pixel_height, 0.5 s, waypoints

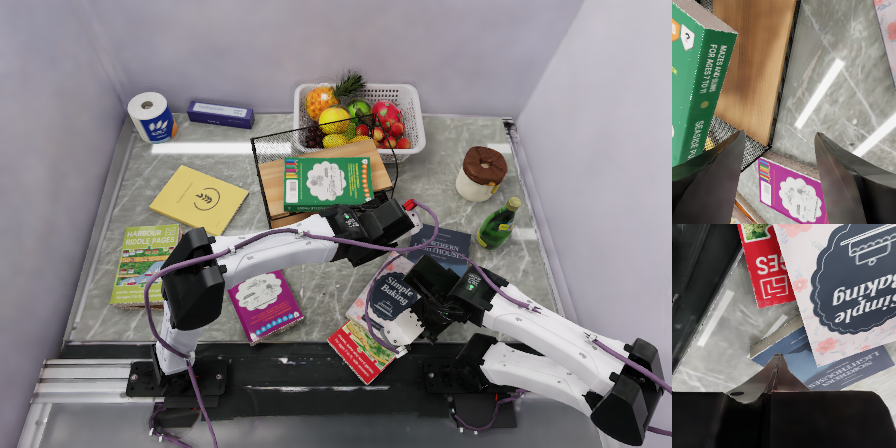R 228 878 309, -14 98 11, -61 -17 77, 0. L 59 805 455, 16 77 62, 43 51 -75, 58. Camera 973, 2 86 51, 100 -3 0

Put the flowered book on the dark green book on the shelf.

R432311095500500500500 L362273110443483423499
